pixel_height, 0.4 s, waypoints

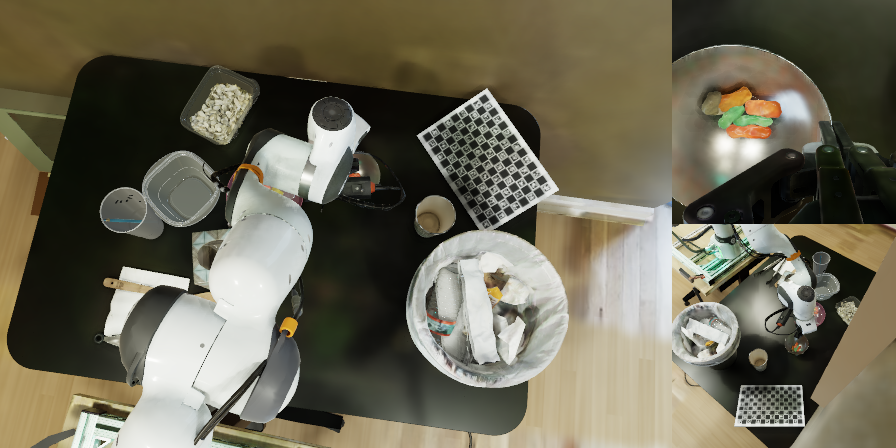R -17 1124 366, -3 100 1, -100 -3 -5, 4. Camera 1188, 0 98 22, 100 0 0

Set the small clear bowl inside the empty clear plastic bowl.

R333176060499500497497
